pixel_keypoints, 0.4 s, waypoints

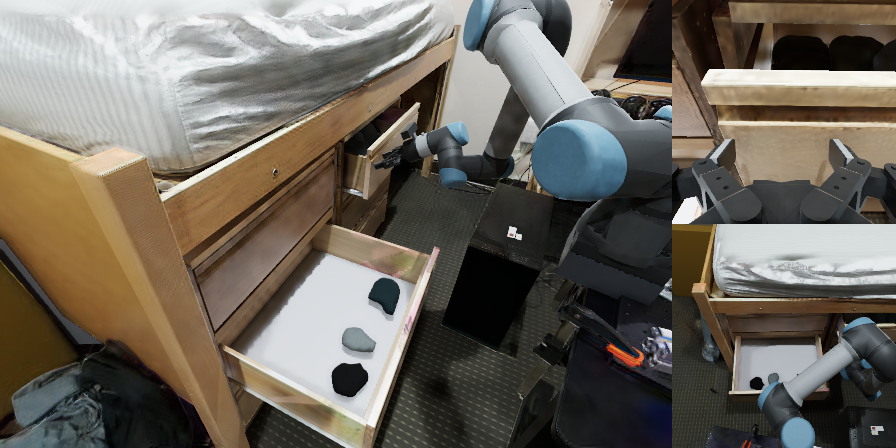R 160 -226 1171, -77 18 61, 45 -54 72, 85. Camera 0, 2 -80 -60

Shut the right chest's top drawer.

R566393512531416506542397512
